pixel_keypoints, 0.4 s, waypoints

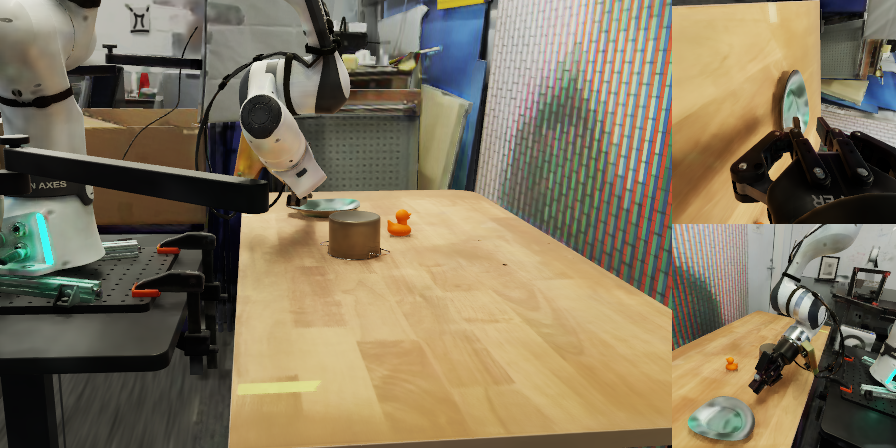R -59 -76 1429, 18 28 94, 14 -95 26, 24. Camera 339, 1 -97 -23

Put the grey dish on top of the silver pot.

R456421498469474495473439497
